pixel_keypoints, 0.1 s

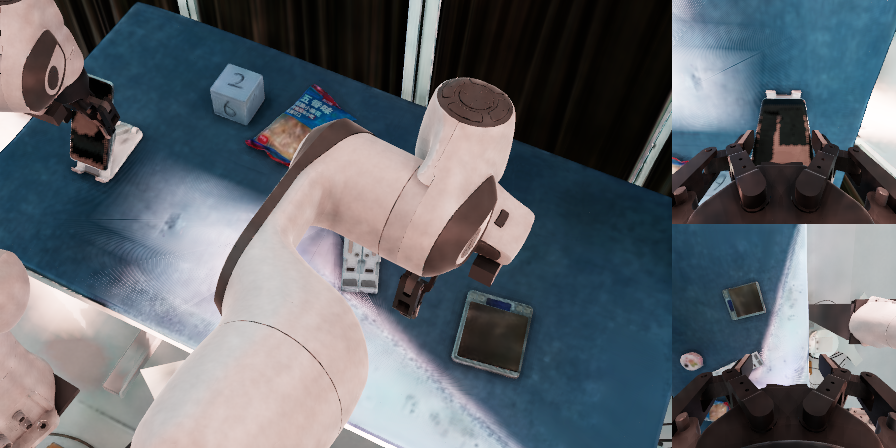R 109 71 1018, -4 55 83, -51 71 -49, 85. L -411 -167 1390, 5 43 90, -92 -34 21, 73. Camera 1193, 0 -54 -84

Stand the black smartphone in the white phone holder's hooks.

L230295504241350501267364507
